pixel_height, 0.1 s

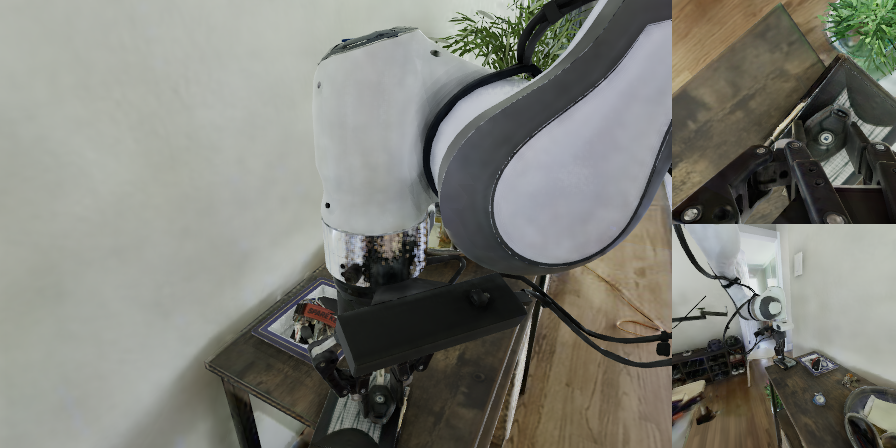R 20 347 294, 0 100 0, -95 0 -31, 34. Camera 396, -3 43 90, 100 8 0

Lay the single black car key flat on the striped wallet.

R375403047500500499514
